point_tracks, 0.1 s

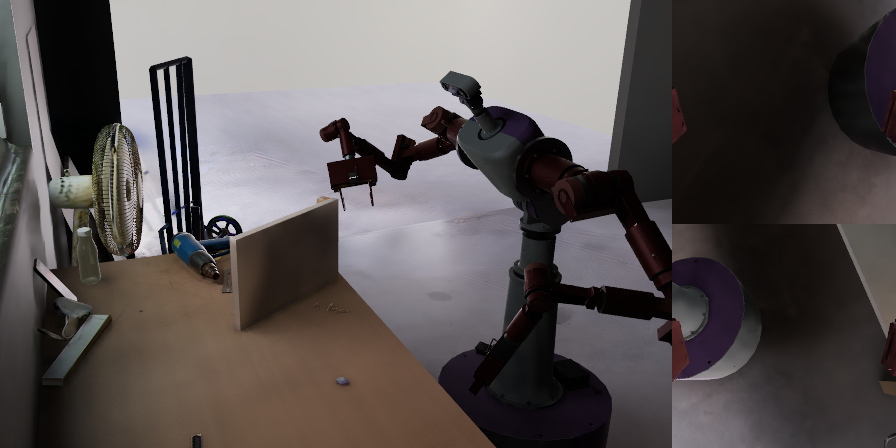R 74 -67 2359, 16 94 -30, -99 17 0, 89. L 355 365 1679, -25 68 69, 60 -46 66, 92. Base. Camera 832, 0 -94 -34
0: (352.0, 171.4, 2.395)
1: (374.0, 201.4, 2.359)
2: (342.2, 206.8, 2.359)
10: (504.9, 348.8, 1.596)
11: (494.8, 362.8, 1.716)
12: (473.2, 390.8, 1.642)
base: (0.000, 0.000, 0.000)

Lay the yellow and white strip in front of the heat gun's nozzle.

0: (346.9, 167.2, 2.368)
1: (368.0, 197.8, 2.330)
2: (336.4, 202.1, 2.326)
10: (502.3, 338.8, 1.582)
11: (494.1, 354.0, 1.702)
12: (469.8, 380.4, 1.631)
base: (0.000, 0.000, 0.008)
